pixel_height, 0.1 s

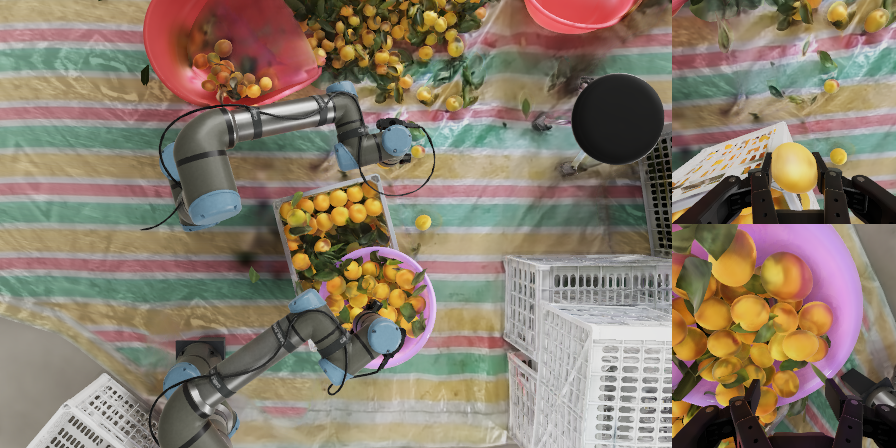R 65 1504 -319, -15 98 -12, -54 -18 -82, 74. L 151 1662 141, 0 100 -7, 100 -1 -9, 46. Camera 1990, 0 100 -3, 100 0 0

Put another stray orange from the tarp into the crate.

R365332496499504500499 L374182366498485500460
